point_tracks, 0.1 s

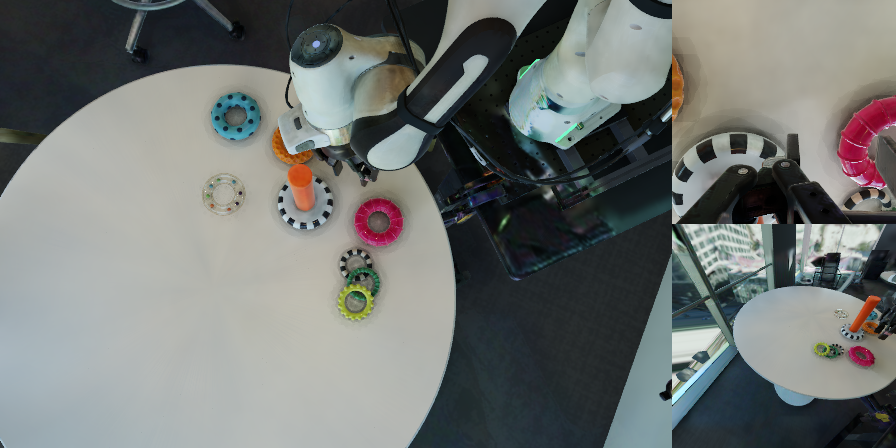R 29 -91 1023, 16 39 91, 88 37 -31, 51. Camera 1066, 0 -20 -98
0: (342.1, 139.4, 0.914)
1: (334.8, 167.4, 1.034)
2: (369.3, 180.7, 1.012)

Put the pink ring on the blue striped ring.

0: (364.3, 160.9, 0.906)
1: (349.5, 183.6, 1.026)
2: (386.5, 193.6, 1.013)
